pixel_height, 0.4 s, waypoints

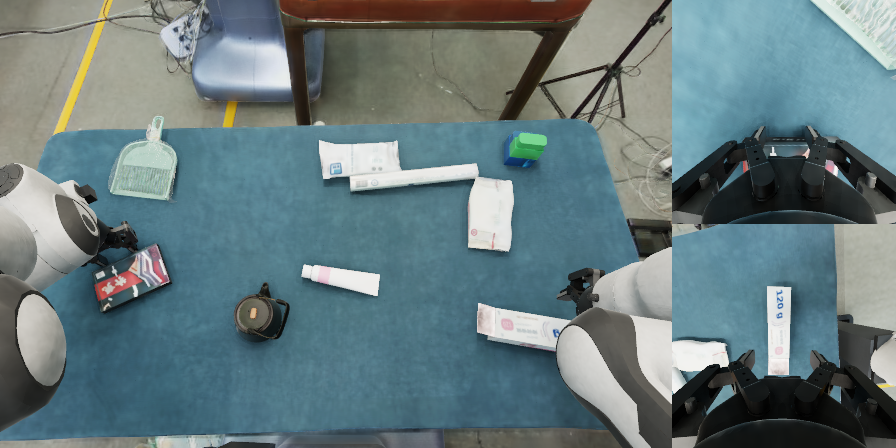R 372 683 103, 1 100 1, -17 1 -99, 80. L -488 844 278, 2 100 -1, 89 -1 46, 56. Camera 864, -1 92 38, 100 1 0

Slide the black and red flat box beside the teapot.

R565324181 L124275025501502502501
